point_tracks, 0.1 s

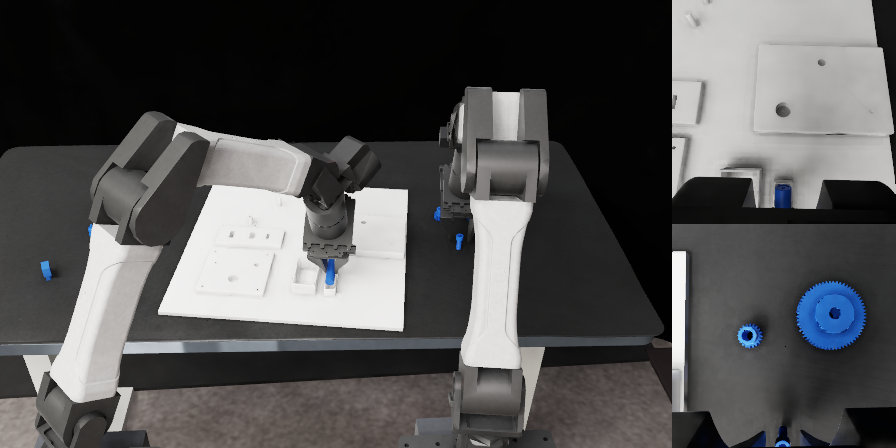R 215 21 1236, 3 53 85, 100 5 -6, 29. L -9 71 1143, 6 36 93, 99 5 -9, 12. Camera 776, 0 -81 -59
0: (468.9, 197.1, 1.134)
1: (445.6, 235.2, 1.237)
2: (474.1, 236.6, 1.234)
10: (324.9, 243.1, 1.031)
11: (340.4, 268.5, 1.142)
12: (320.8, 267.4, 1.144)

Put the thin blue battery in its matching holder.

0: (468.9, 197.1, 1.134)
1: (445.8, 235.1, 1.237)
2: (474.1, 236.6, 1.234)
10: (326.9, 248.5, 1.038)
11: (337.3, 274.5, 1.148)
12: (325.0, 273.5, 1.150)
